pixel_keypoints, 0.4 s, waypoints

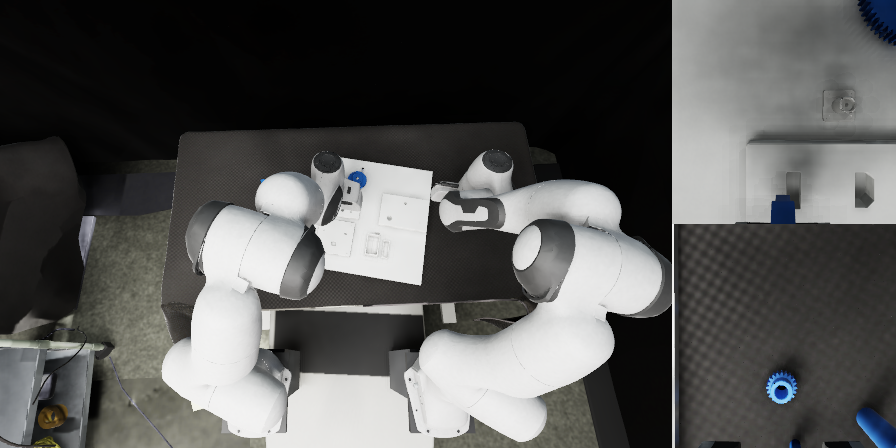R 376 -56 1170, 1 32 95, 98 17 -6, 33. L -22 -55 1209, -1 34 94, 98 17 -5, 9. Camera 1173, 0 -32 -95

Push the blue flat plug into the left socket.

R637447501613469501634474500 L494448507499473507492470507
